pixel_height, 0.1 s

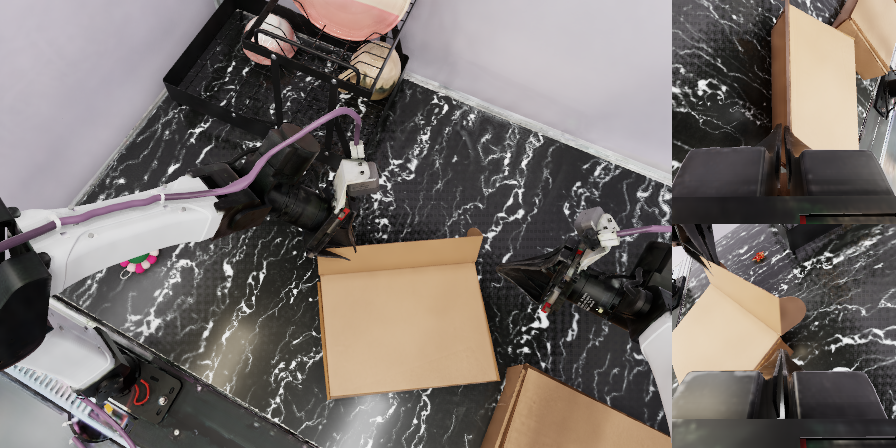R 262 653 173, -78 25 57, 62 36 70, 0. L 24 643 198, 83 52 -20, 9 -47 -88, 3. Camera 750, -1 94 35, 100 1 0

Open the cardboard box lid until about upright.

R507267097500500500500 L355250160513499502497
